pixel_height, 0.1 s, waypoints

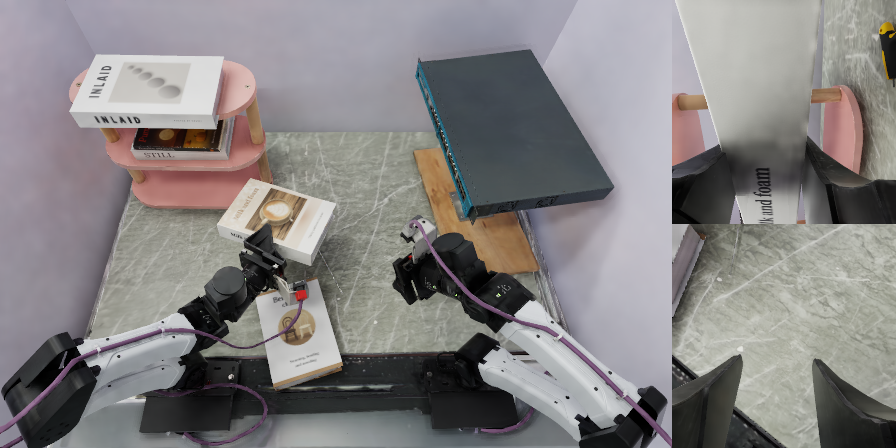R 164 802 358, -50 66 57, 78 6 62, 53. L -135 780 441, 49 14 86, -4 99 -14, 41. Camera 966, 1 85 52, 100 -2 0

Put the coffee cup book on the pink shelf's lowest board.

R405283163487496510499 L254239163490490504490
